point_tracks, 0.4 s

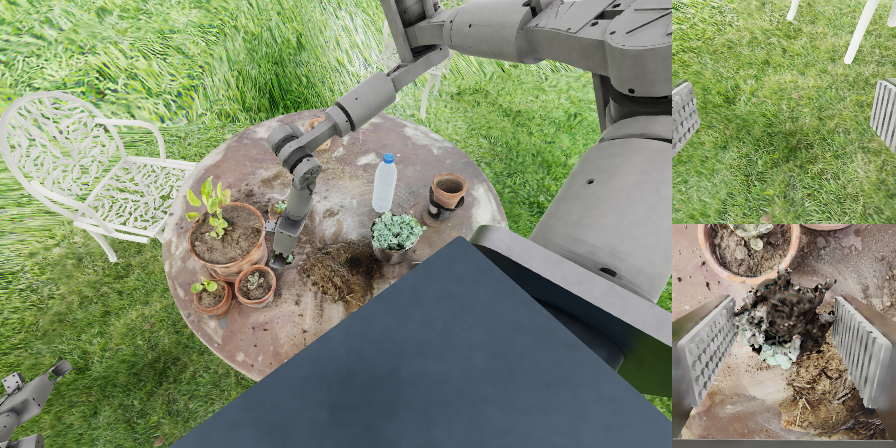R -127 72 775, -25 48 84, 29 -79 54, 49. L -737 369 802, -46 -9 88, 79 -48 37, 81. Base. Head -36 54. Camera 921, 1 -57 -82
0: (290.3, 231.0, 0.674)
1: (278.2, 266.0, 0.757)
2: (288.9, 241.9, 0.794)
10: (23.0, 398.5, 0.696)
11: (64.4, 358.5, 0.821)
12: (18.9, 384.8, 0.784)
base: (0.000, 0.000, 0.000)
head: (-0.623, 0.950)

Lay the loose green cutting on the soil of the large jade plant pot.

0: (283.3, 224.4, 0.684)
1: (271.9, 259.2, 0.767)
2: (282.4, 235.9, 0.803)
10: (22.9, 398.5, 0.696)
11: (64.2, 358.5, 0.821)
12: (18.8, 384.7, 0.783)
